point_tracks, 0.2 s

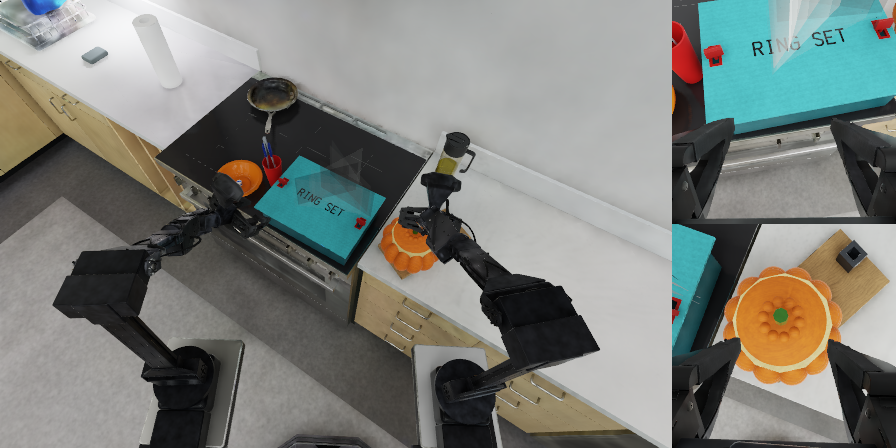R 236 -4 966, 13 -5 99, 97 19 -12, 69. L -215 -35 987, 54 -19 82, 73 59 -35, 78. Camera 1082, 1 -51 -86
0: (430.2, 224.7, 0.847)
1: (407.7, 219.4, 0.971)
2: (441.1, 225.8, 0.960)
10: (222.2, 219.0, 0.889)
11: (269.3, 221.7, 0.970)
12: (245.9, 201.1, 1.004)

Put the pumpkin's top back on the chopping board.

0: (432.4, 220.1, 0.806)
1: (406.5, 214.2, 0.930)
2: (444.7, 222.2, 0.920)
10: (222.3, 219.0, 0.889)
11: (269.3, 221.7, 0.970)
12: (245.9, 201.1, 1.004)
